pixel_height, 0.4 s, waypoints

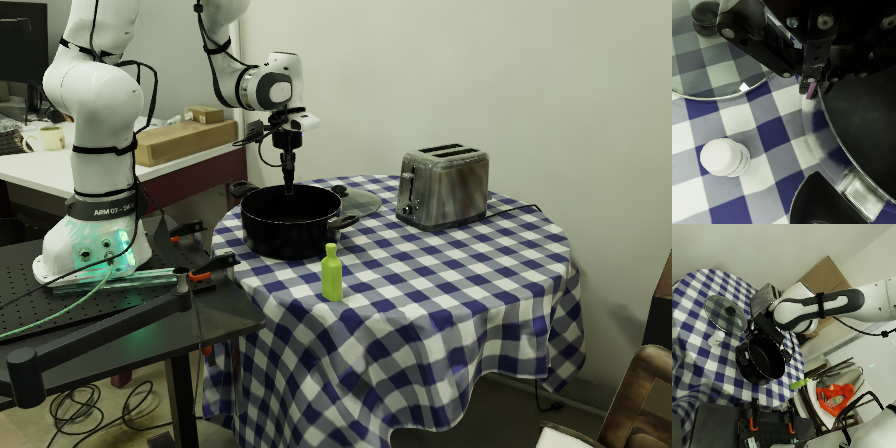R -121 508 1486, -1 100 0, 11 0 -99, 4. Camera 609, 0 38 93, 100 0 0

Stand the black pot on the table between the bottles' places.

R290192094500500499535
